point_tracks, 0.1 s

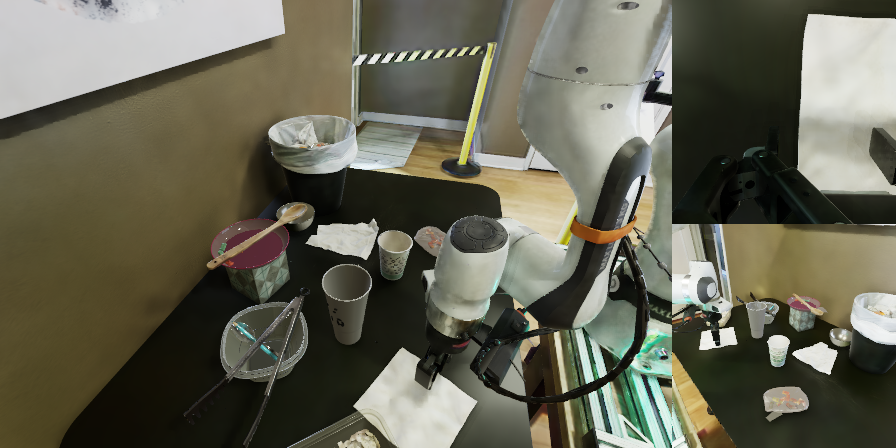R 195 286 631, 3 80 60, -68 45 -57, 68. Camera 645, -2 -80 -60
0: (446.8, 334.0, 0.559)
1: (447.0, 355.2, 0.656)
2: (424.1, 387.5, 0.605)

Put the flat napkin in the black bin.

0: (444.1, 335.9, 0.561)
1: (444.1, 356.6, 0.659)
2: (420.9, 388.8, 0.608)
